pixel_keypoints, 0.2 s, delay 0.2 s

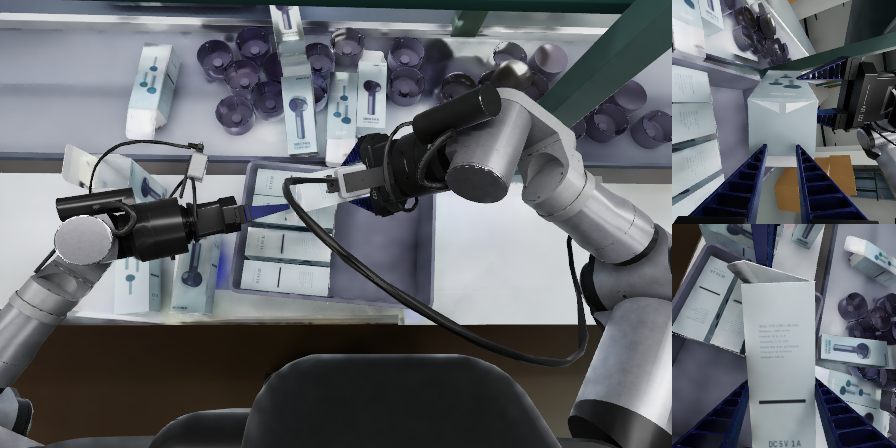R 23 -71 672, -59 10 80, -23 -97 -5, 61. L -92 -29 658, 90 -24 36, 37 -3 -93, 31. Camera 884, 3 -25 -97

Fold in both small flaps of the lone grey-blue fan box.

R563417500519471500508407500 L382500507456473510449476503
